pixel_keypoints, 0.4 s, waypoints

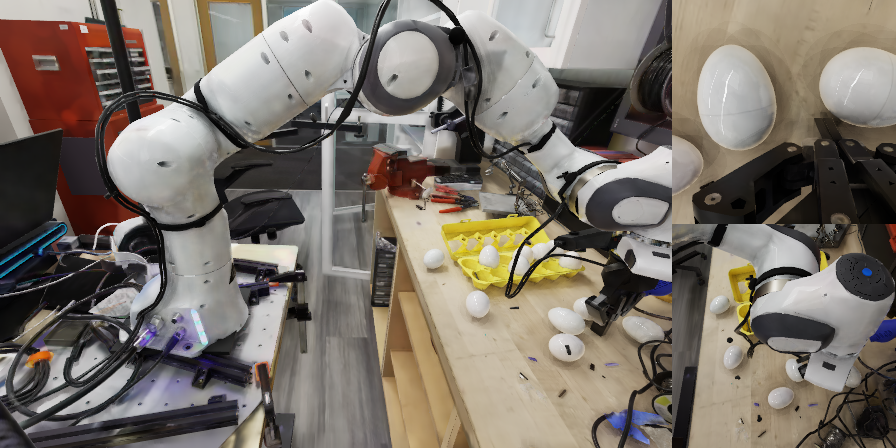R 513 202 633, -2 89 46, 94 -15 32, 1. Camera 478, 2 -88 -47

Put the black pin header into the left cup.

R786510452758597454762592455
